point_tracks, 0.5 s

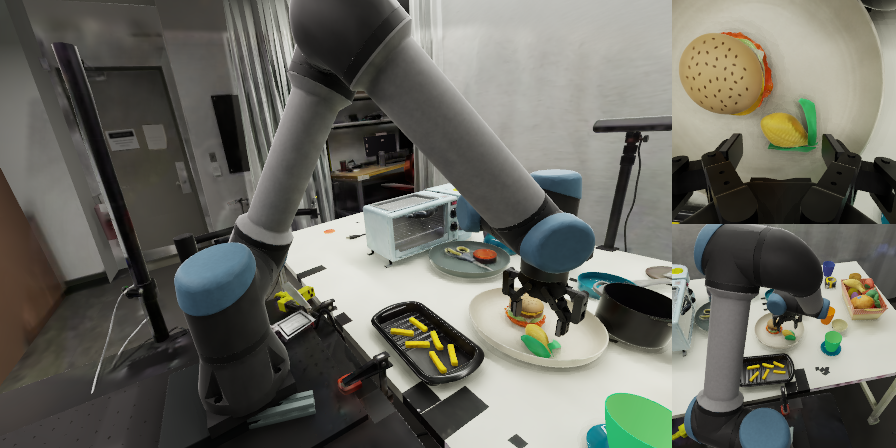R 415 197 560, 12 95 30, 49 21 -85, 70. Camera 478, -14 -94 -30
0: (543.8, 267.5, 0.524)
1: (514.6, 309.5, 0.598)
2: (563.7, 331.6, 0.522)

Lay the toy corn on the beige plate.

0: (547.4, 244.5, 0.510)
1: (514.1, 289.5, 0.589)
2: (573.9, 312.3, 0.500)
